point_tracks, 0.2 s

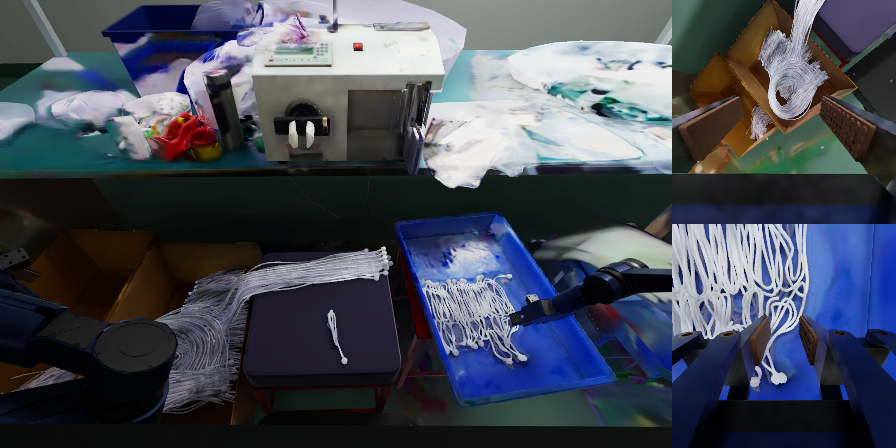R 533 288 934, -2 48 88, 100 -4 4, 31. L -524 125 577, 0 44 90, 74 60 -30, 75. Base. Camera 651, 0 -69 -73
0: (542.6, 312.7, 0.829)
1: (510.2, 323.1, 0.933)
2: (527.1, 322.1, 0.935)
10: (-21.6, 273.2, 0.470)
11: (58.4, 310.9, 0.563)
12: (33.4, 275.9, 0.592)
base: (0.000, 0.000, 0.000)

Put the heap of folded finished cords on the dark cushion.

0: (542.4, 313.8, 0.829)
1: (510.2, 324.0, 0.933)
2: (527.7, 323.2, 0.935)
10: (-21.4, 273.1, 0.470)
11: (58.5, 310.9, 0.564)
12: (33.5, 275.9, 0.592)
